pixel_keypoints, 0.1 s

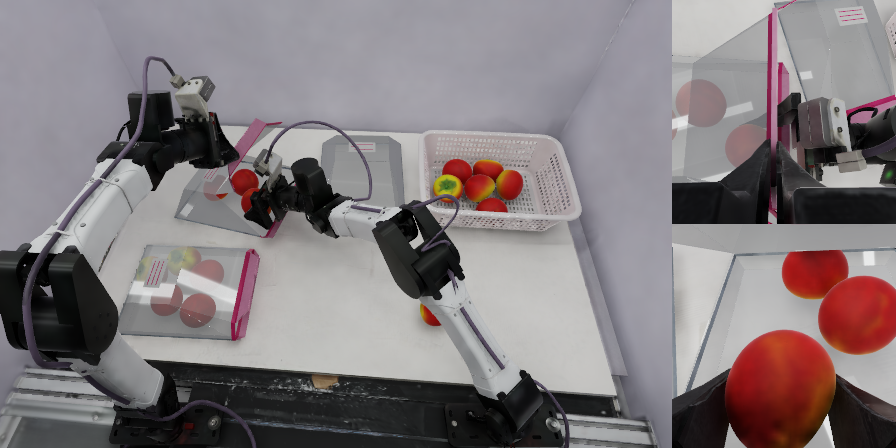R -194 -47 978, -91 -12 40, 34 -75 57, 64. L -209 -145 834, 47 -33 82, 88 9 -47, 3. Camera 838, -3 -57 -82

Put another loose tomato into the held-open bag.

R455477505406475509417451491 L353412500401394502395394498
